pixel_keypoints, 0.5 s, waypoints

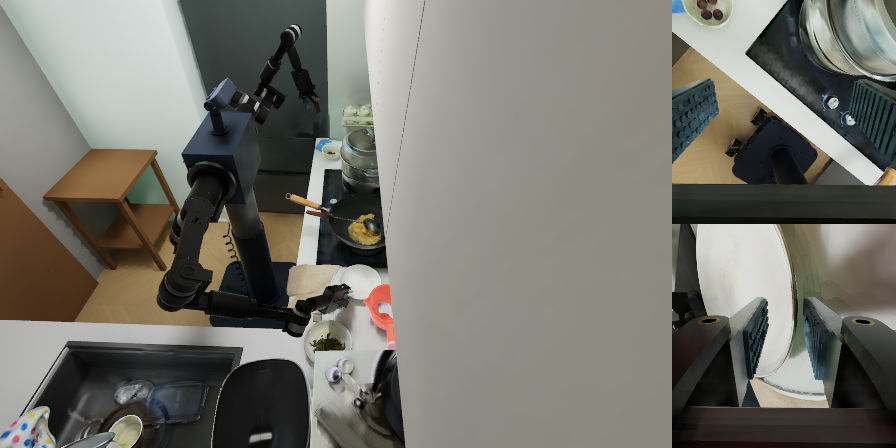R 50 291 1325, 43 9 90, -42 90 12, 24. L -115 -579 1643, 29 69 66, 60 40 -69, 84. Camera 1159, 0 -70 -72

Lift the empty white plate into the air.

R501609513515599512512609511 L469298500483334500472330500
